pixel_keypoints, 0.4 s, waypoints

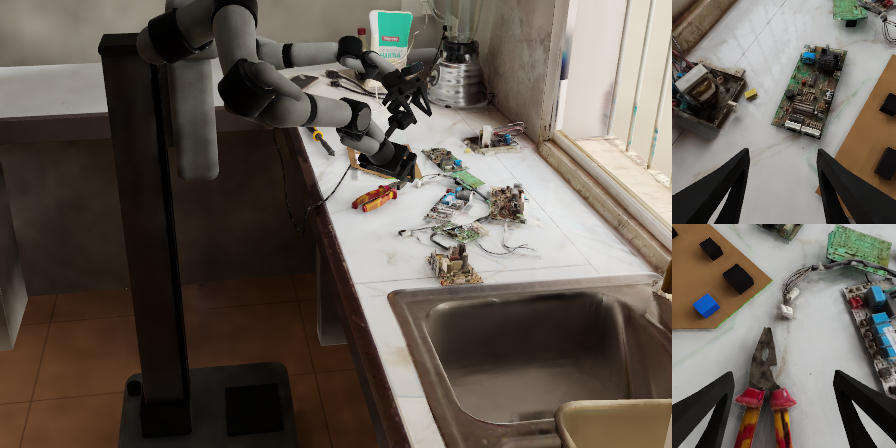R 137 -113 1890, 43 43 80, 77 29 -57, 73. L 216 -275 2155, 58 79 -20, -76 44 -48, 50. Base. Camera 814, 0 -89 -45

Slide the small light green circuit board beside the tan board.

R559377511565409511598428505 L567290492588350495604337496 B500500500
